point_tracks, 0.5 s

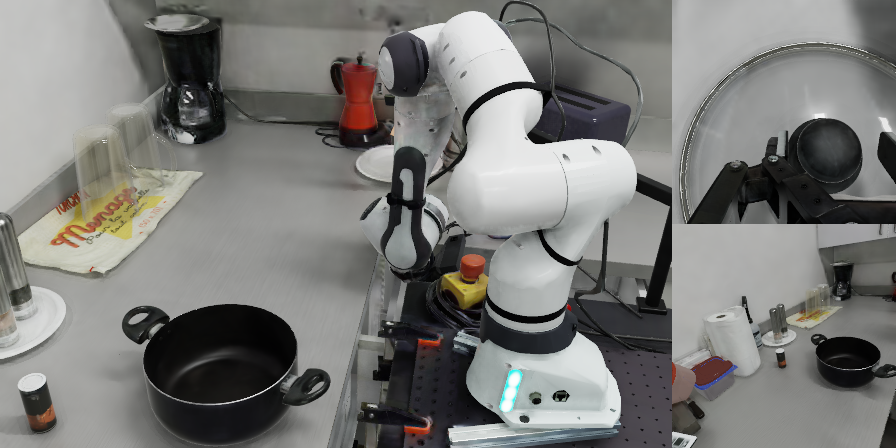R 283 223 1558, 63 75 22, -28 47 -84, 67. Camera 834, 0 -87 -50
0: (432.2, 285.8, 1.532)
1: (467.3, 314.1, 1.594)
2: (462.4, 337.7, 1.522)

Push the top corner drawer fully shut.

0: (432.2, 274.6, 1.518)
1: (466.5, 304.2, 1.582)
2: (461.6, 327.3, 1.510)
